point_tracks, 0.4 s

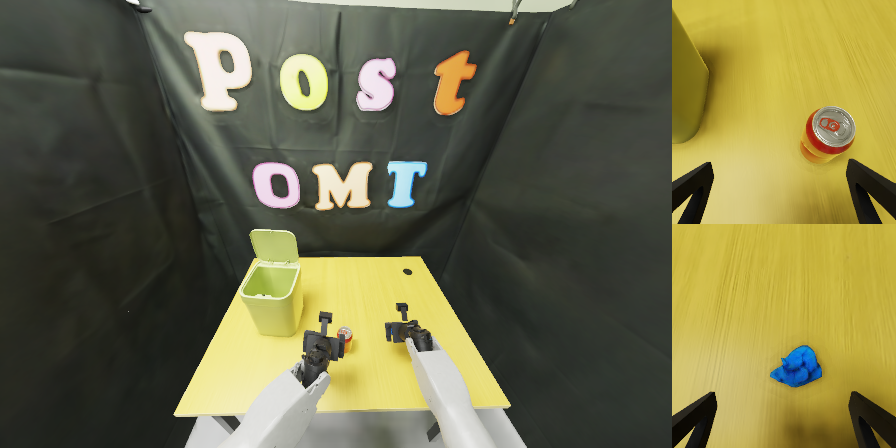R 260 439 801, -7 29 95, 100 -2 8, 90. L -34 401 676, 9 16 98, 99 8 -10, 89. Base. Camera 894, 1 -86 -52
0: (409.2, 334.7, 0.687)
1: (384.3, 327.9, 0.797)
2: (409.3, 326.2, 0.806)
10: (320.9, 352.8, 0.558)
11: (341.6, 337.7, 0.670)
12: (311.5, 333.4, 0.681)
base: (0.000, 0.000, 0.000)

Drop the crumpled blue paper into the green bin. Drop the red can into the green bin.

0: (409.3, 334.7, 0.687)
1: (384.5, 328.0, 0.798)
2: (409.4, 326.2, 0.806)
10: (334.8, 367.0, 0.567)
11: (354.4, 351.5, 0.676)
12: (324.6, 345.1, 0.693)
